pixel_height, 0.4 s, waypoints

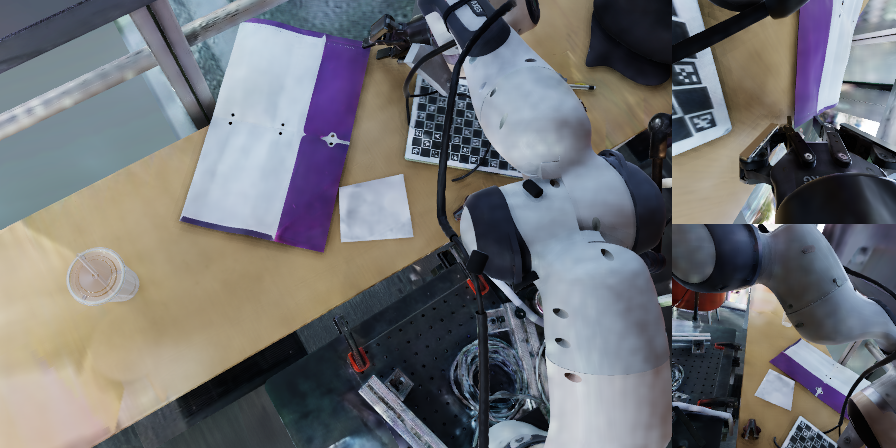R 84 952 626, -69 69 21, -68 -72 11, 39. Camera 989, 0 97 25, 100 0 0

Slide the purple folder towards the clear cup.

R366063068517435465505
